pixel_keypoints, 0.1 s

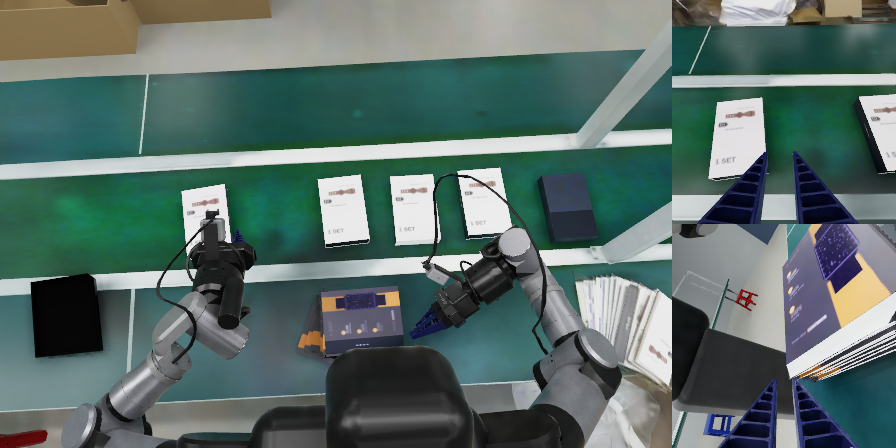R 170 238 1168, -82 56 12, -3 -26 96, 16. L -224 18 1137, -4 -58 81, 100 -6 0, 25. Camera 1281, -1 -33 -94

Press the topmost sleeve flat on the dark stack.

R621613481576667484573651489 L388568500407512500384514500
